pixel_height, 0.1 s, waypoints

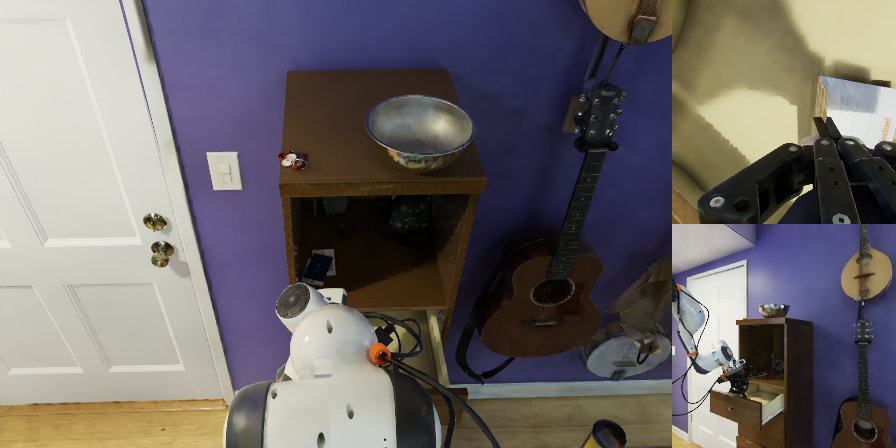R 46 1045 700, 35 90 27, -72 44 -54, 1. Camera 1199, 0 68 74, 100 0 0

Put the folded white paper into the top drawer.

R357358153501501499540
